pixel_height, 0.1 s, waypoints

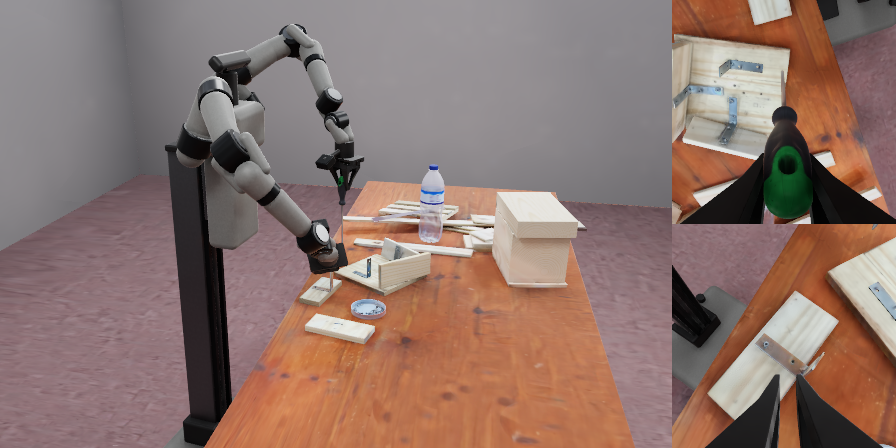R -32 746 1684, -11 68 72, 97 -9 23, 10. L 24 564 1874, 0 100 0, -79 0 62, 24. Camera 847, 0 34 94, 100 0 0

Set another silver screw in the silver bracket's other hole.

R331268108486478496501 L344186283500500500490
